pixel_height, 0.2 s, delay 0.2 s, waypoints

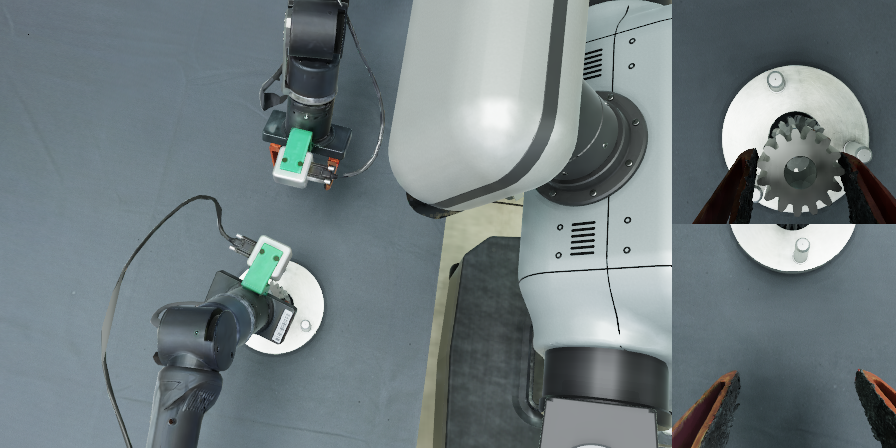R -42 879 356, -11 91 -41, -97 0 26, 60. L -92 903 187, 20 91 37, 90 -1 -44, 42. Camera 991, 0 95 31, 100 0 0

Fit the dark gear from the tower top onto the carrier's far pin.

R305173111500500500500 L238311087501497500487
